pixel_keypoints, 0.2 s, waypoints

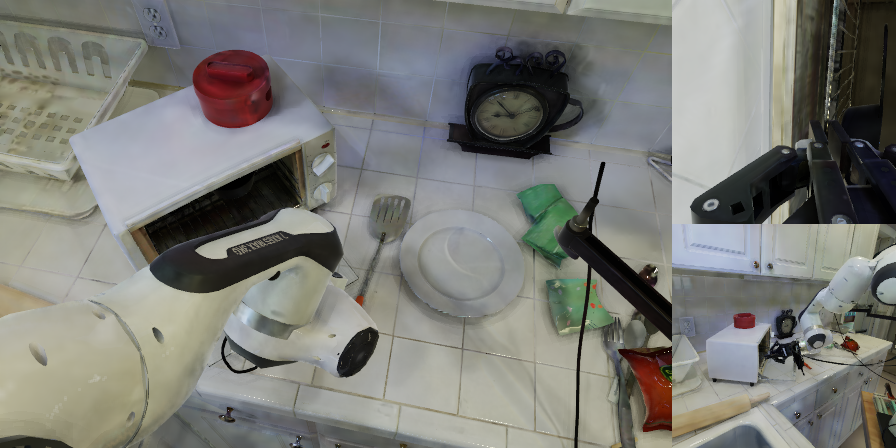R -161 19 856, -55 -38 74, -25 -77 -58, 10. Camera 792, -2 -56 -83

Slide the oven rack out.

R452608461418562463414548469
